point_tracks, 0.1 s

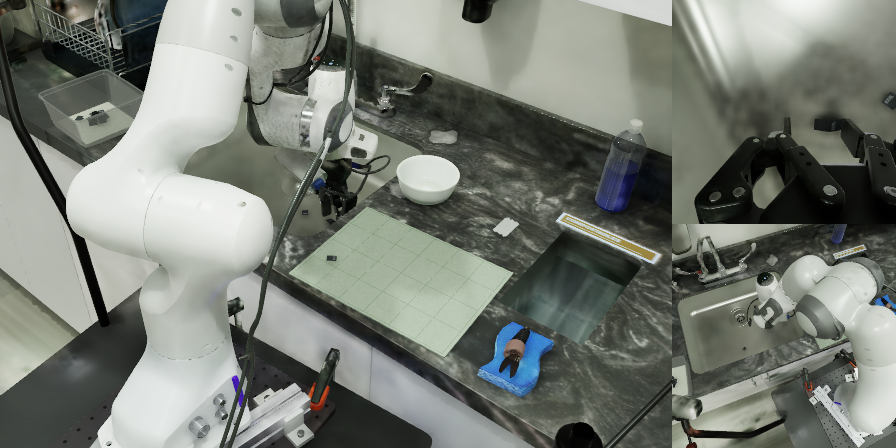R -5 -11 1515, 1 80 60, -53 -50 68, 55. Camera 830, 1 -78 -63
0: (332.9, 170.3, 1.444)
1: (342.9, 227.7, 1.490)
2: (324.2, 210.0, 1.541)

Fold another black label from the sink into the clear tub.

0: (330.6, 166.9, 1.462)
1: (341.8, 222.9, 1.510)
2: (323.0, 205.9, 1.559)
